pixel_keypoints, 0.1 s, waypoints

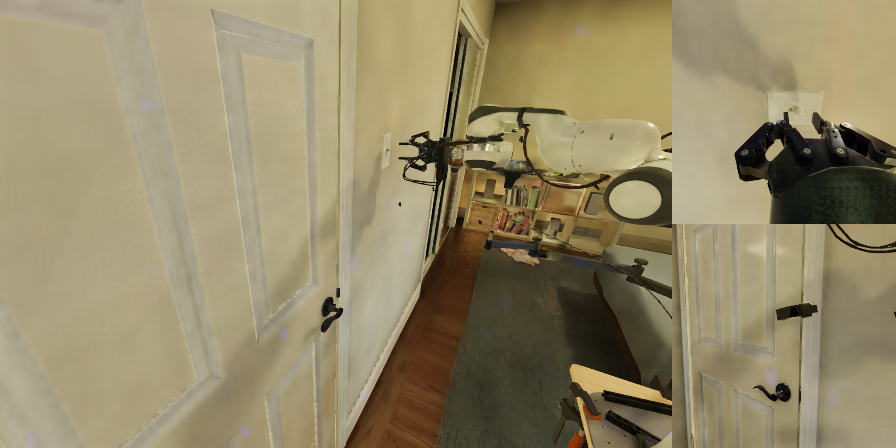R 242 -268 1062, -87 -15 46, -4 -92 -38, 46. Camera 738, 0 -92 -40

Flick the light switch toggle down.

R599393500565408504566376501
